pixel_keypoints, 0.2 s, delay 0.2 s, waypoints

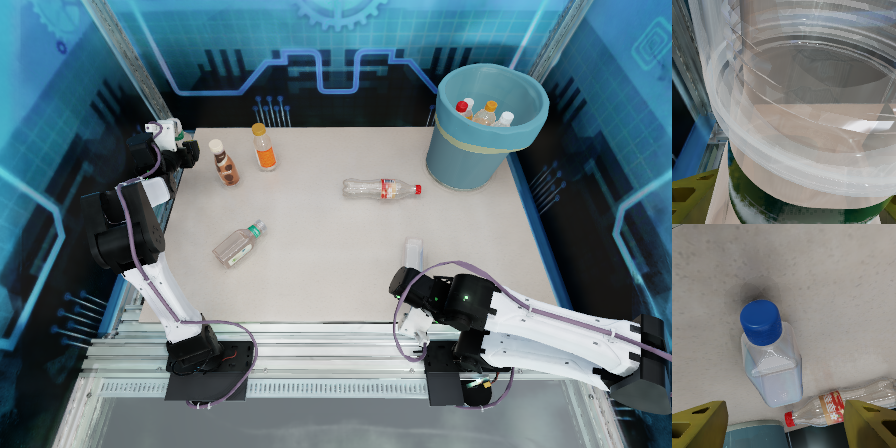R 189 151 771, -5 -1 100, -95 -32 -4, 55. L -449 -233 944, -2 -65 76, 100 -1 2, 55. Camera 852, -1 -50 -86

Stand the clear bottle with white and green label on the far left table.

R598615497597606498563590497 L336439571357407563346408567
